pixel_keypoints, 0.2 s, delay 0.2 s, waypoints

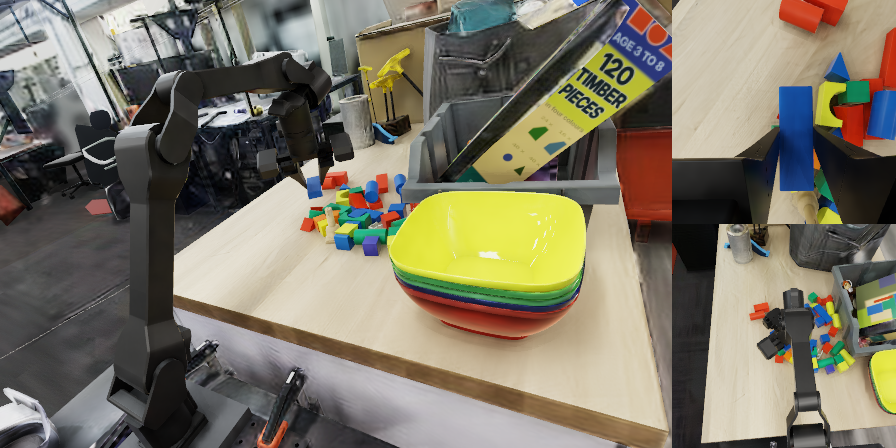R -50 -88 761, 15 64 76, 98 -22 0, 25. Camera 353, -21 -86 -46

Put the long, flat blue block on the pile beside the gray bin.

R476367484479441486495435486
